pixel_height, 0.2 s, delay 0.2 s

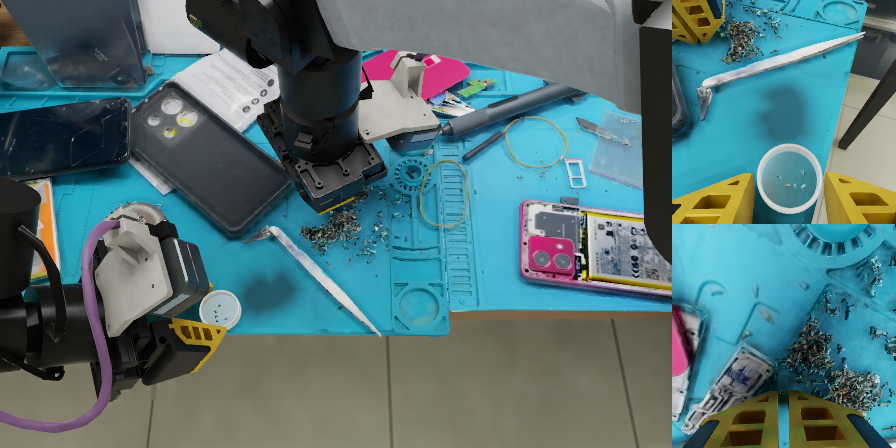R -12 521 301, 0 100 -2, 47 -1 -88, 1. L -106 520 188, 78 55 29, 35 -1 -94, 31. Camera 537, 0 89 46, 100 0 0

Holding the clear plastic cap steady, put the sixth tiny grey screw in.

R310183053496496511499 L205312018500500500495
